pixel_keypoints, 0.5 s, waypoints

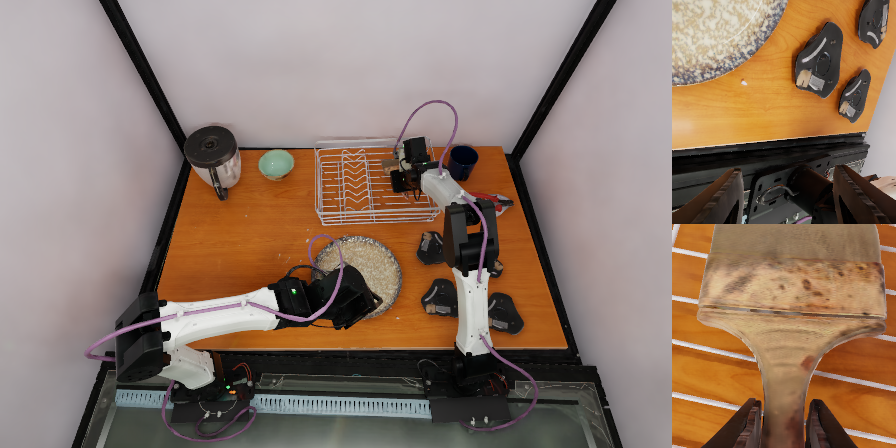R 205 -133 1152, -10 -3 99, 98 -16 10, 18. L 79 188 834, 65 19 73, 67 -59 -45, 41. Camera 967, -2 -54 -84

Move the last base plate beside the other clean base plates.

R576438513556446511572442512 L481628479528619480507640484
